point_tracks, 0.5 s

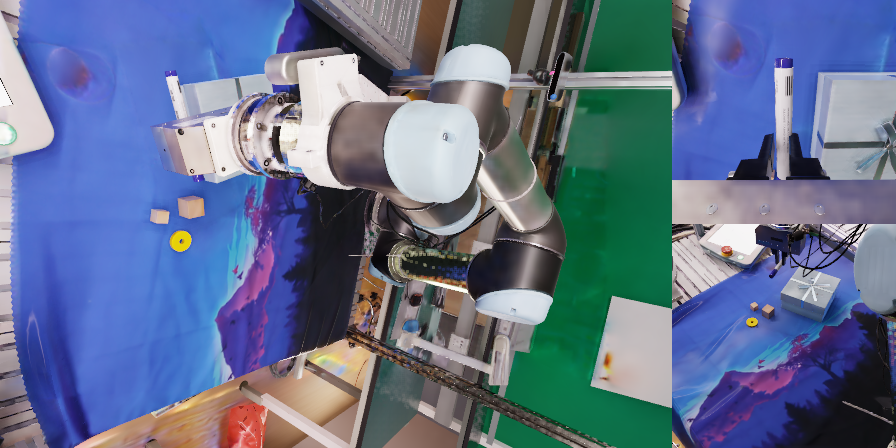R -200 -128 497, -79 -20 58, 61 -39 69, 14. Camera 579, 79 20 -58
0: (244.7, 134.4, 0.427)
1: (176.0, 131.6, 0.485)
2: (198.3, 126.3, 0.508)

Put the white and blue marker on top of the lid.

0: (337.7, 141.7, 0.455)
1: (265.2, 137.4, 0.517)
2: (277.1, 133.8, 0.533)
